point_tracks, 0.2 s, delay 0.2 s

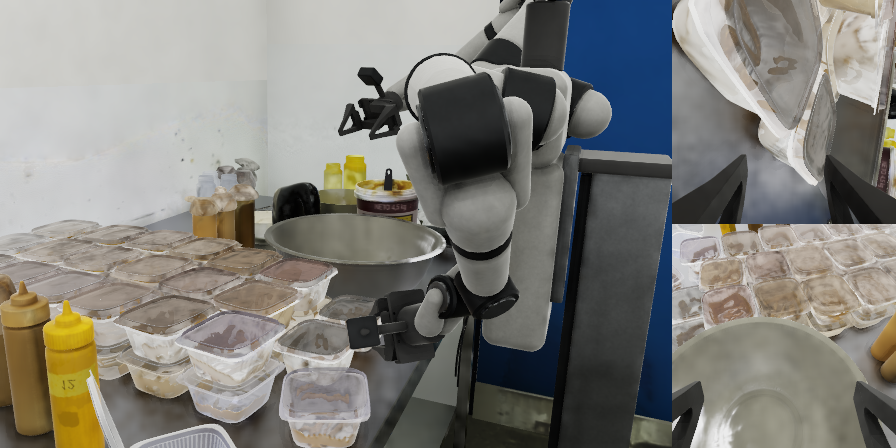R 47 -200 1329, -62 61 -49, -71 -19 68, 89. L 64 168 952, -51 24 82, -15 -97 19, 45. Camera 486, 2 -97 -25
0: (389.2, 104.5, 1.387)
1: (376.1, 134.9, 1.292)
2: (339.6, 130.6, 1.365)
10: (425.4, 323.0, 0.853)
11: (373.6, 310.7, 0.958)
12: (380.3, 352.1, 0.946)

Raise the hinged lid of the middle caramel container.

0: (389.2, 104.6, 1.387)
1: (376.3, 135.0, 1.291)
2: (339.3, 130.7, 1.366)
10: (422.5, 323.2, 0.854)
11: (370.8, 309.7, 0.959)
12: (376.8, 350.8, 0.947)
